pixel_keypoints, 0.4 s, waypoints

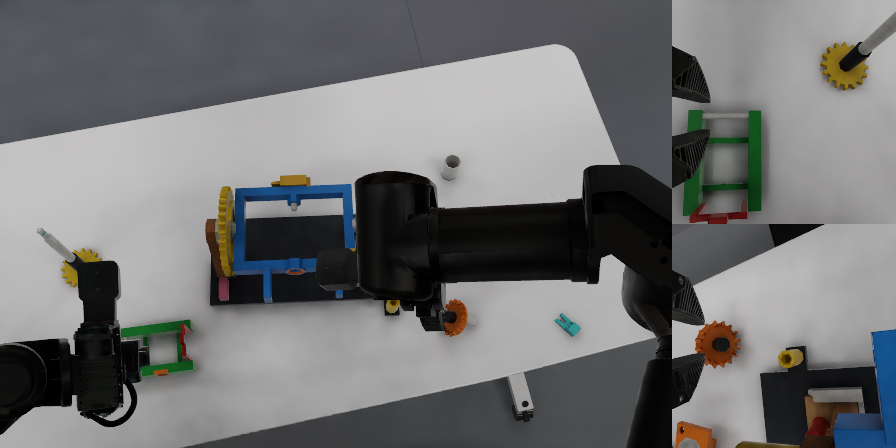R 150 123 1014, 27 37 89, 5 -93 37, 26. L -319 197 1018, -19 13 97, 98 -6 20, 25. Camera 1099, 0 -37 -93

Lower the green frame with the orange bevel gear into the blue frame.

R592591519604649516605600517 L276706499303695500269700499
